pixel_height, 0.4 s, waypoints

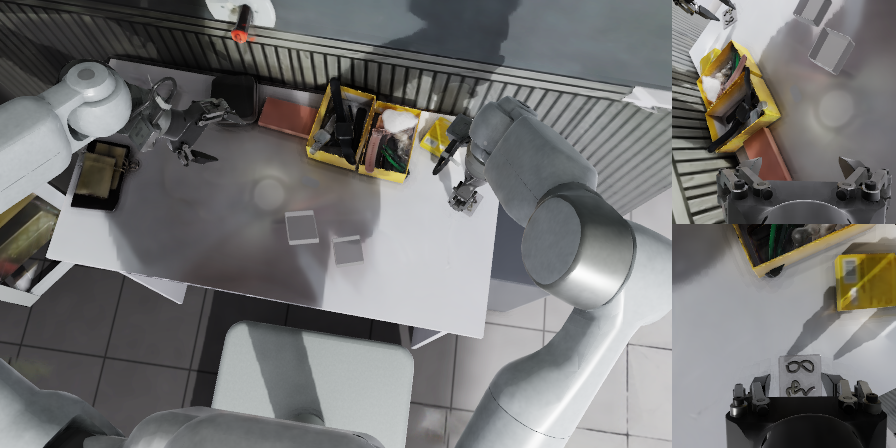R 250 1086 362, 1 100 0, 59 0 81, 60. L -195 977 431, 53 84 15, -63 50 -60, 88. Camera 1113, 0 96 27, 100 0 0

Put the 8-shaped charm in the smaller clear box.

R463194028501500500499 L229141136500500500501
